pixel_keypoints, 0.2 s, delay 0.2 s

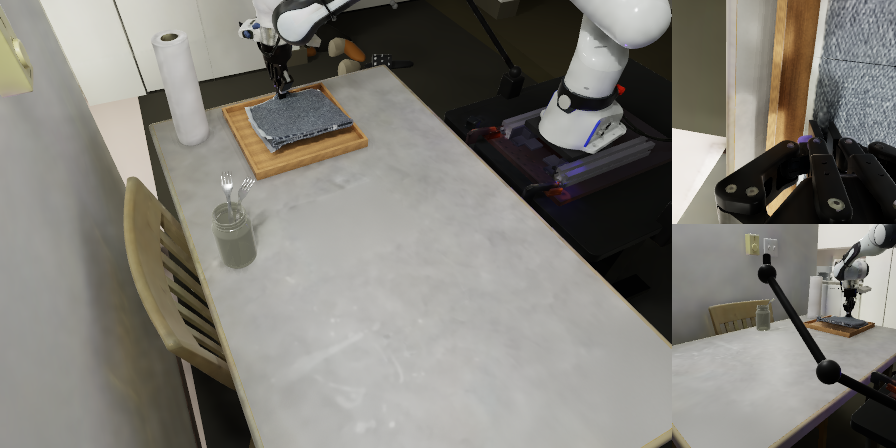R -154 -365 1318, 0 63 77, 50 67 -55, 9. Camera 803, 0 -66 -75

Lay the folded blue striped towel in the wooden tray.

R441248501444305497447310500
